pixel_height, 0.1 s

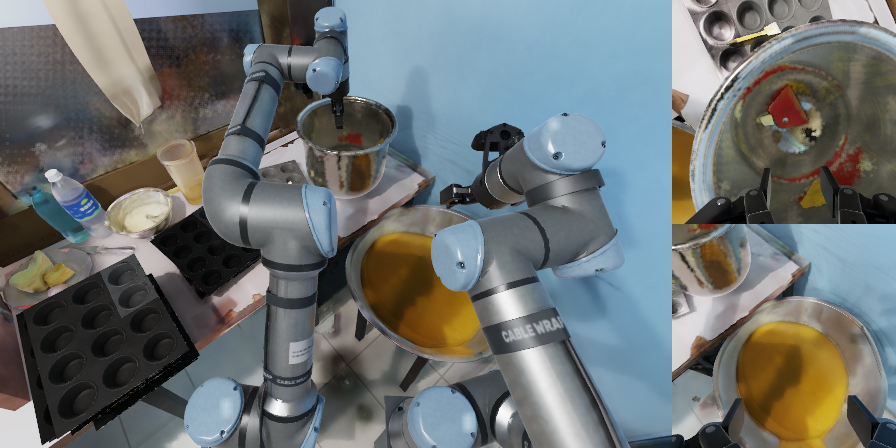R 285 497 465, 3 87 49, 100 -1 -5, 88. L 9 560 889, 7 97 23, -6 -23 97, 47. Camera 911, 0 77 64, 100 0 0

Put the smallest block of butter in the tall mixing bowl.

done
